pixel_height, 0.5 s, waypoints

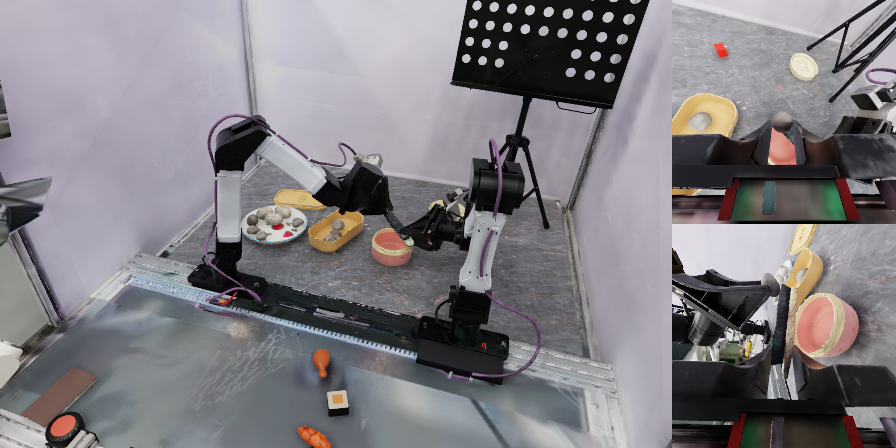R 193 711 1013, -80 16 57, 36 90 24, 32. L 139 675 1093, 51 35 79, 86 -30 -42, 32. Camera 817, 0 56 83, 100 0 0

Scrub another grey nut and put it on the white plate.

R407231111504500499468 L393218139500516502468
